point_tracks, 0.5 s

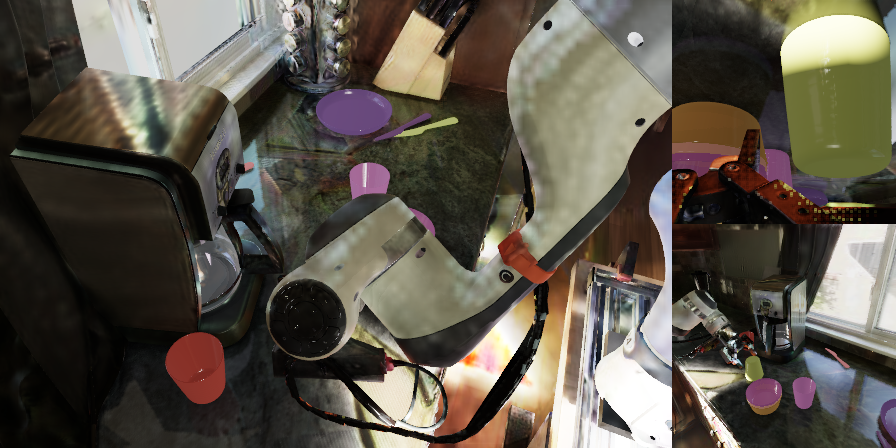R -3 92 774, 7 3 100, -100 -5 7, 88. Camera 684, 0 -71 -70
0: (327.5, 291.6, 0.654)
1: (369.0, 285.6, 0.770)
2: (299.2, 281.8, 0.777)

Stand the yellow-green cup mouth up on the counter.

0: (326.2, 291.1, 0.678)
1: (365.6, 286.3, 0.795)
2: (297.9, 282.4, 0.801)
